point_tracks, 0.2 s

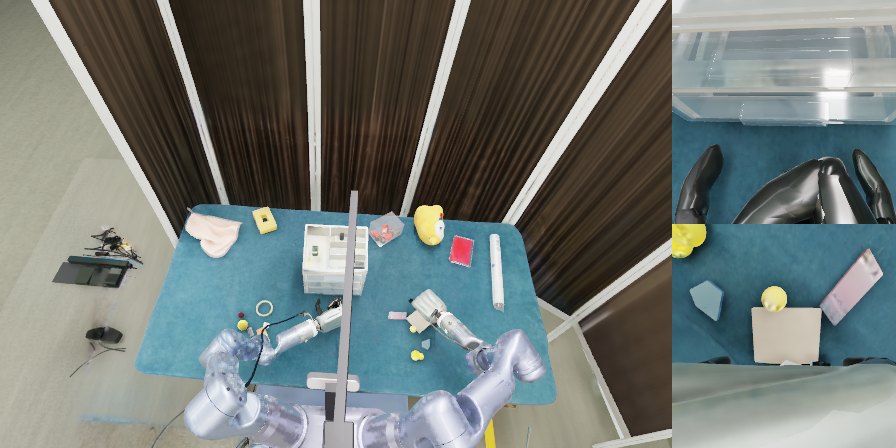R 304 312 1378, -1 58 82, -61 -65 45, 90, tips -11 80 132, -18 154 138, -23 80 86, -37 79 75, -49 78 59. L -10 271 1400, -7 -19 98, 100 3 8, 91, tips 31 75 131, 42 152 135, 40 80 83, 47 80 63, 64 78 56. Camera 1352, 2 -57 -82
0: (431.4, 299.5, 1.280)
1: (435.7, 326.6, 1.353)
2: (413.1, 302.5, 1.403)
3: (-0.011, 0.080, 0.132)
4: (-0.018, 0.154, 0.138)
5: (-0.023, 0.080, 0.086)
6: (-0.037, 0.079, 0.075)
7: (-0.049, 0.078, 0.059)
10: (335.4, 315.5, 1.283)
11: (348.8, 301.5, 1.405)
12: (317.2, 301.0, 1.396)
13: (0.031, 0.075, 0.131)
14: (0.042, 0.152, 0.135)
15: (0.040, 0.080, 0.083)
16: (0.047, 0.080, 0.063)
17: (0.064, 0.078, 0.056)

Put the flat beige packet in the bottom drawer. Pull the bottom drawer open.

0: (430.4, 301.1, 1.285)
1: (434.4, 327.7, 1.358)
2: (412.4, 304.1, 1.407)
3: (-0.011, 0.079, 0.132)
4: (-0.018, 0.155, 0.137)
10: (335.5, 315.6, 1.283)
11: (348.5, 301.6, 1.405)
12: (317.5, 301.0, 1.396)
13: (0.031, 0.074, 0.131)
